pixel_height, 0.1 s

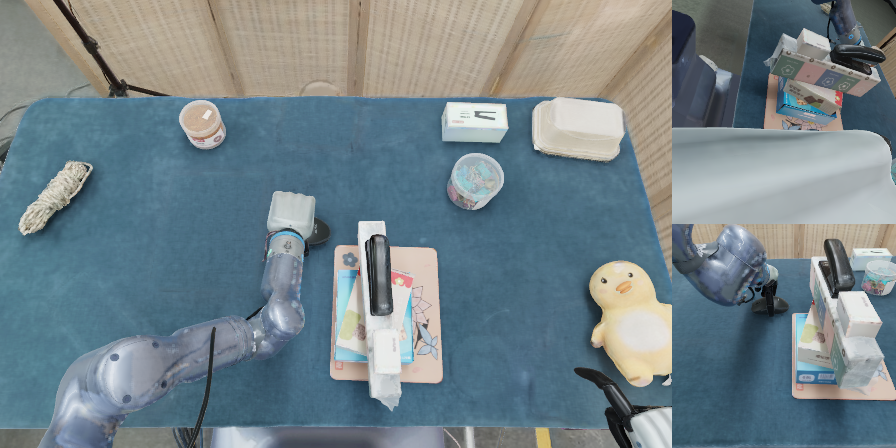R 314 611 -32, -76 59 27, 1 -40 92, 104, tips -34 66 138, -40 155 144, -43 71 94, -50 77 71, -59 81 52. L -66 817 297, 12 99 0, 0 0 100, 80, tips -12 76 136, -3 142 153, 13 75 101, 26 80 83, 41 83 71. Camera 836, 0 93 36, 100 1 0

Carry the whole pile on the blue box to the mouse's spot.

R578414221499499500500 L305231024500500500506t500501499i500500500
